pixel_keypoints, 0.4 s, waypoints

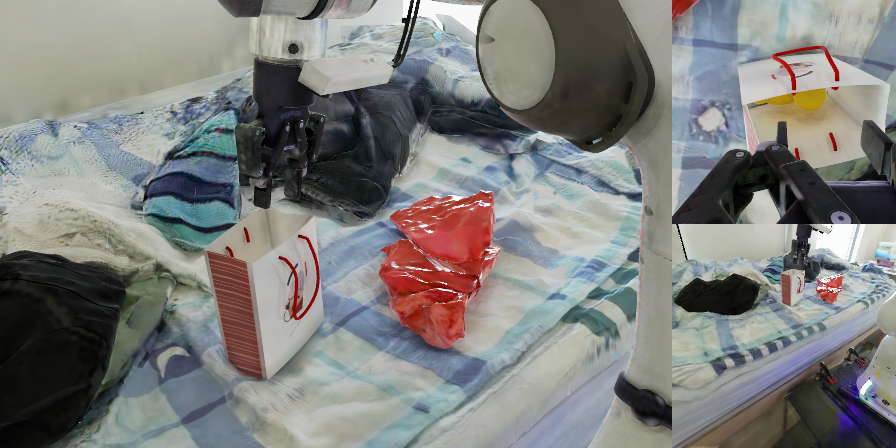R -71 -35 1012, -8 94 32, -57 22 -79, 55. Camera 652, 0 -88 -47

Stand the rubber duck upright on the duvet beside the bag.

R425311503438449499404466499
